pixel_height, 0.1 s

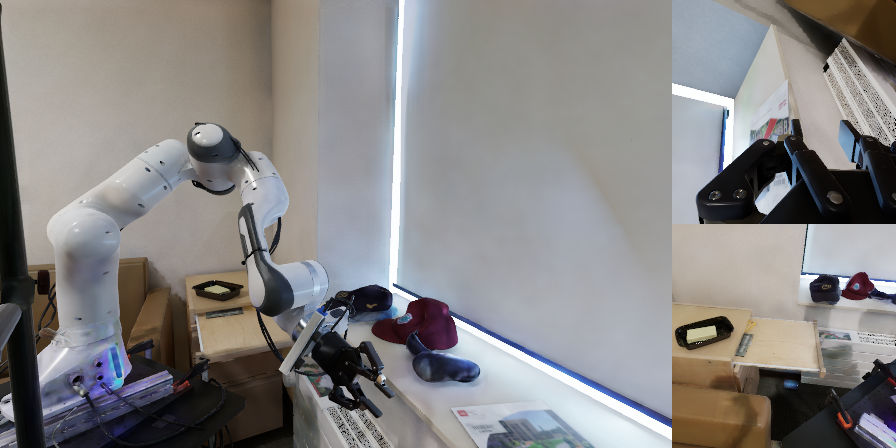R 90 402 563, 68 35 -65, -49 87 -5, 36. Camera 531, 0 13 99, 100 -1 0

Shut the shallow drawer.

R334382120504509535541
